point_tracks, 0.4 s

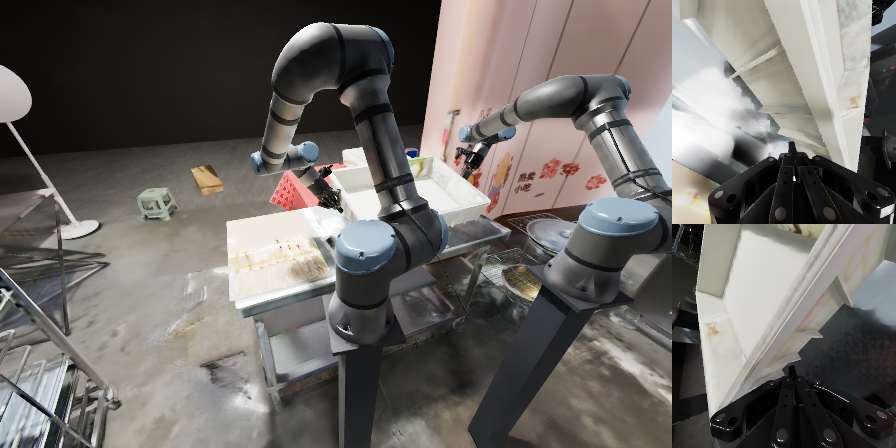R 602 -183 1317, -47 88 9, 22 2 98, 0. L 19 -58 1115, 65 67 36, 70 -34 -63, 0. Camera 671, 0 -86 -51
0: (471.2, 165.0, 1.306)
1: (459.0, 186.5, 1.307)
2: (458.1, 187.2, 1.327)
10: (321.1, 189.5, 1.072)
11: (342.2, 209.3, 1.109)
12: (338.8, 211.1, 1.122)

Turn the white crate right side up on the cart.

0: (467.0, 171.4, 1.333)
1: (456.9, 192.5, 1.321)
2: (456.2, 193.5, 1.341)
10: (321.4, 196.7, 1.101)
11: (343.0, 215.5, 1.125)
12: (339.8, 217.7, 1.137)
